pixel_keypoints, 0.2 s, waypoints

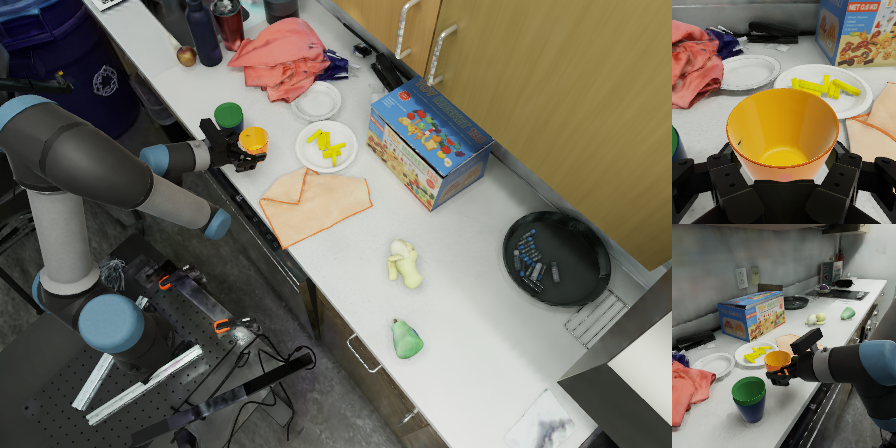R -219 -210 1285, 74 -23 64, 56 74 -37, 67. Camera 1120, 0 -45 -89

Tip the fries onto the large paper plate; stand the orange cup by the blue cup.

R381394500415376494424394505
